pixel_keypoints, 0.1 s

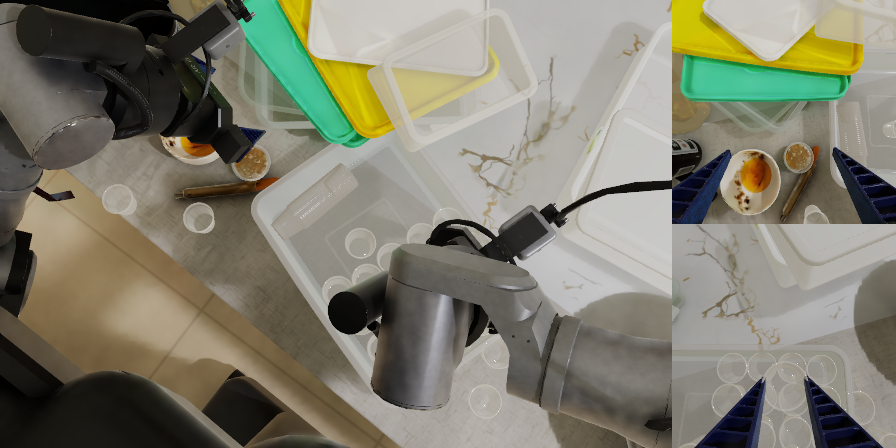R 189 50 717, 46 -15 87, 60 78 -18, 40. L -125 -151 707, 44 -17 88, 62 77 -16, 103. Camera 821, 0 -22 -97

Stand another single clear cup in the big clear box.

R610563508620502507651551509
